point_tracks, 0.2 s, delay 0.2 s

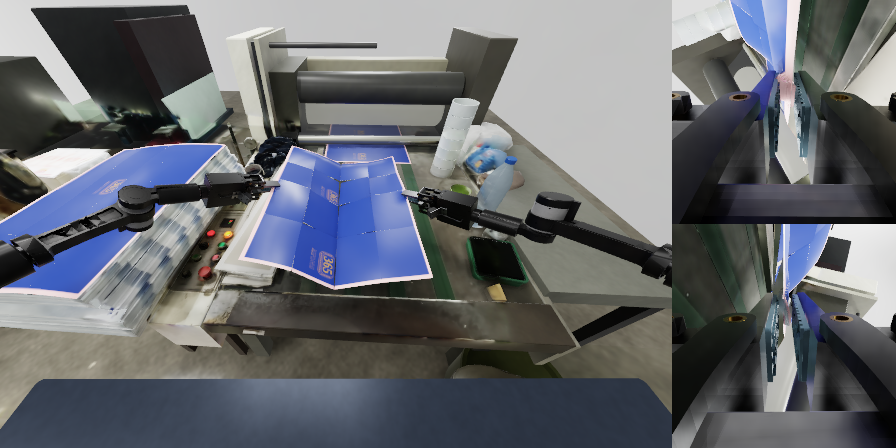R 237 -94 758, -66 -34 67, -31 -69 -66, 9. L -203 -124 745, 68 -19 71, -50 59 63, 9. Base. Camera 647, -1 -71 -70
0: (442.9, 205.9, 0.678)
1: (408.0, 198.8, 0.767)
2: (407.1, 192.2, 0.748)
10: (237.6, 188.9, 0.660)
11: (272.5, 189.1, 0.754)
12: (275.3, 182.9, 0.736)
base: (0.000, 0.000, 0.000)

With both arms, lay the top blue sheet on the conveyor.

0: (446.9, 206.5, 0.689)
1: (412.1, 198.9, 0.777)
2: (411.4, 194.4, 0.764)
10: (246.3, 190.5, 0.673)
11: (279.9, 189.7, 0.765)
12: (282.0, 185.5, 0.752)
